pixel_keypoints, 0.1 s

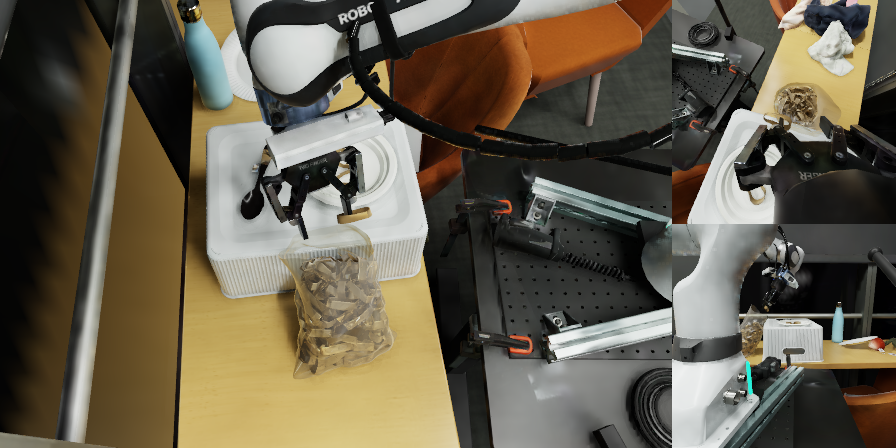R -14 1 722, 21 83 51, -91 35 -20, 68. Camera 879, -1 -46 -89

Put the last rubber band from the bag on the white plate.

R467351523511450525454479518
